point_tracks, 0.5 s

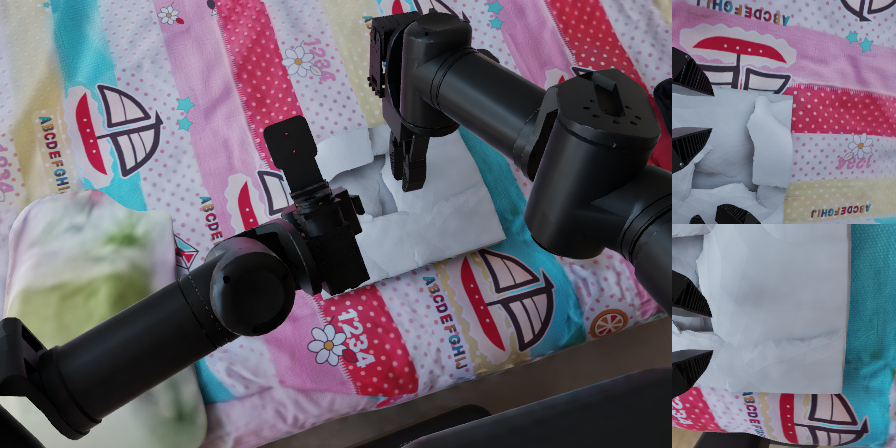R 108 -69 910, 5 74 67, 29 64 -72, 28. L -28 -25 811, -9 -18 98, 94 -35 2, 27. Camera 929, 0 -31 -95
0: (409.0, 111.4, 0.830)
1: (400.7, 170.1, 0.928)
2: (412.4, 188.4, 0.893)
10: (321.2, 221.0, 0.694)
11: (332.0, 199.6, 0.812)
12: (299.7, 211.7, 0.811)

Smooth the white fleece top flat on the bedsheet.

0: (405.0, 119.2, 0.808)
1: (396.4, 168.2, 0.918)
2: (418.7, 190.8, 0.884)
10: (321.3, 221.0, 0.694)
11: (332.3, 199.4, 0.812)
12: (299.4, 211.7, 0.811)
